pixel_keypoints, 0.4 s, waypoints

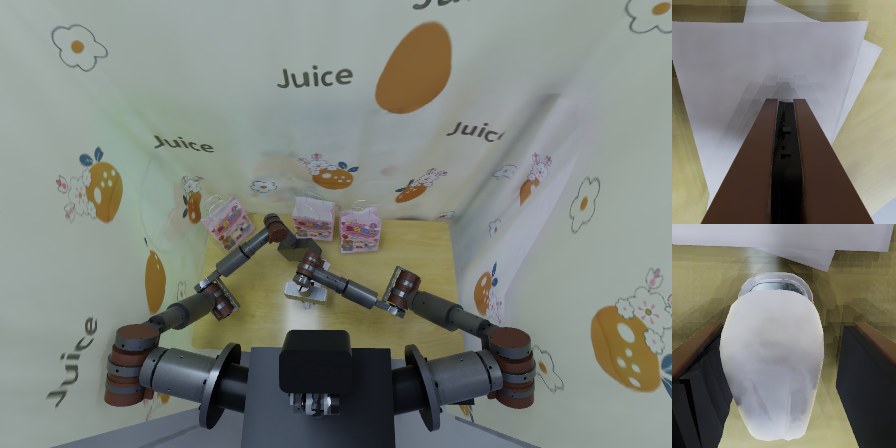R -102 287 1277, 0 40 92, 98 17 -8, 37. L -90 159 1332, 45 60 67, 86 -9 -50, 0. Camera 1309, 1 -40 -92

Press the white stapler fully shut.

R470598472466607474479611475 L462535500480560500475560500
